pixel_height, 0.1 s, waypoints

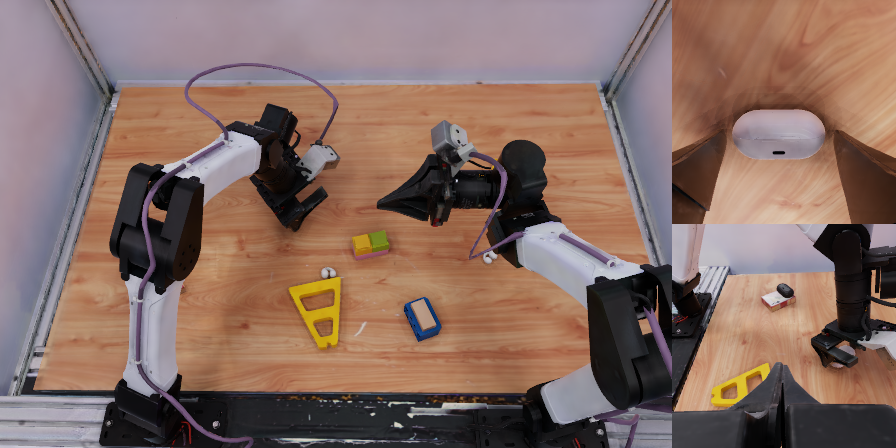R 56 700 446, -100 -2 2, 2 3 100, 0. L -124 923 575, 28 95 17, 55 -1 -83, 86. Camera 943, -2 86 50, 100 3 0

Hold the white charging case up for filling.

R385202243501500500500 L286208021500500500501
